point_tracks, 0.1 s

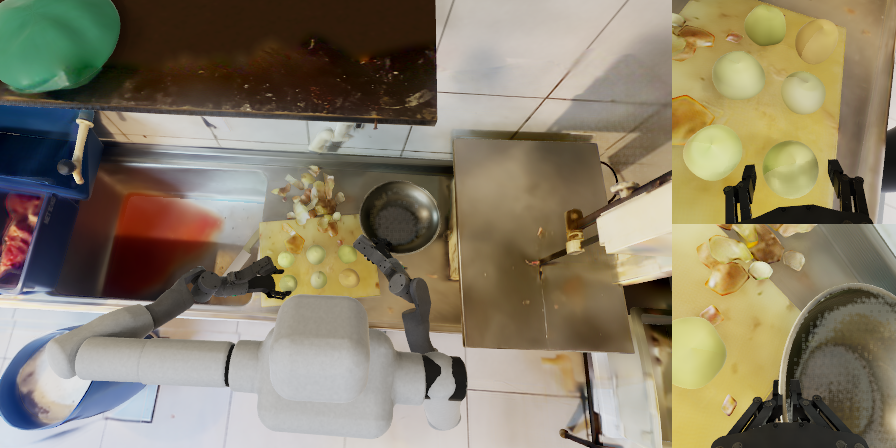R 119 58 1248, -26 -46 85, 63 -75 -21, 7. L -163 184 1219, 75 5 65, 36 80 -47, 70. Camera 1550, 0 -31 -95
0: (386.9, 262.1, 1.146)
1: (370.3, 245.0, 1.250)
2: (375.7, 239.0, 1.245)
10: (249.9, 284.5, 1.141)
11: (288.5, 295.2, 1.198)
12: (280.0, 270.1, 1.241)

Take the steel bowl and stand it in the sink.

0: (373.9, 255.9, 1.120)
1: (359.1, 238.2, 1.225)
2: (363.1, 233.5, 1.220)
10: (246.0, 274.5, 1.114)
11: (286.4, 279.3, 1.177)
12: (274.4, 258.5, 1.217)
